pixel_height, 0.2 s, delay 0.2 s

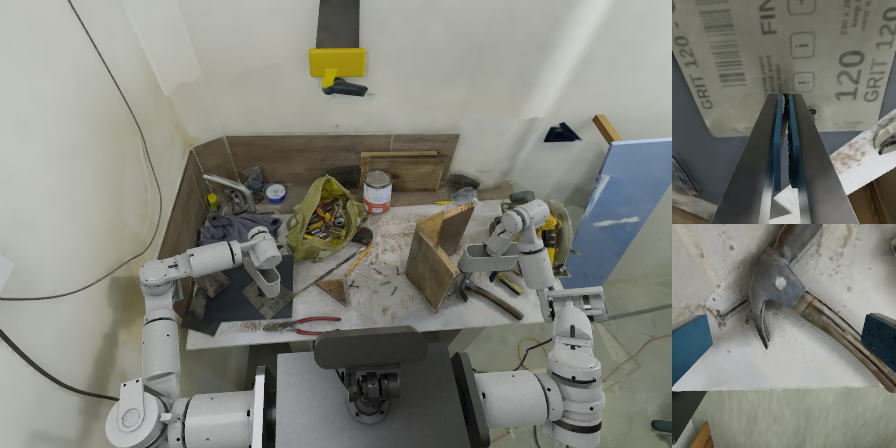R 437 1111 537, 0 100 -2, 100 0 5, 94. L -267 1161 517, -13 99 -9, 63 1 -78, 3. Camera 1203, -1 83 56, 100 2 0

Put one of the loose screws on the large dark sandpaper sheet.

L263294034500500500497
